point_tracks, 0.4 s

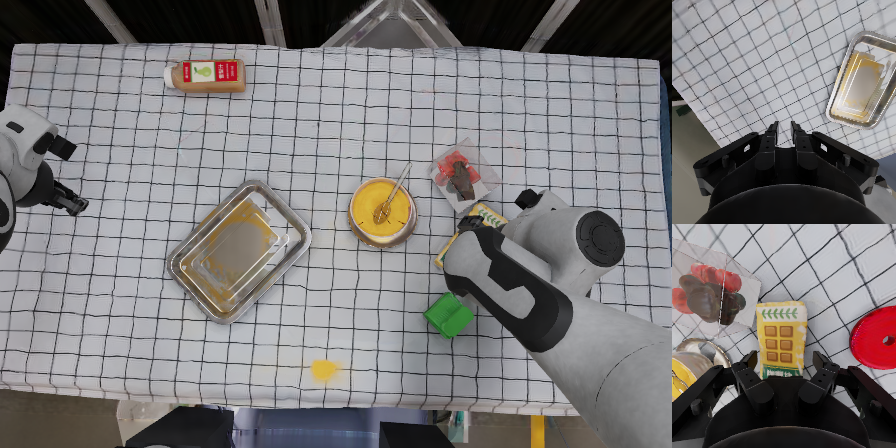R 276 45 877, -13 8 99, 78 63 5, 85. L -433 -40 756, 0 17 98, 87 49 -9, 20. Camera 911, 0 -17 -99
0: (513.4, 245.1, 0.759)
1: (460.3, 230.1, 0.875)
2: (502.4, 264.6, 0.880)
10: (22.7, 180.1, 0.638)
11: (81.7, 205.7, 0.754)
12: (61.5, 193.8, 0.758)

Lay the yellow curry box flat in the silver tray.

0: (504.7, 239.4, 0.775)
1: (453.6, 225.0, 0.890)
2: (494.9, 258.8, 0.896)
10: (22.5, 179.8, 0.638)
11: (81.4, 205.0, 0.754)
12: (61.4, 193.3, 0.758)
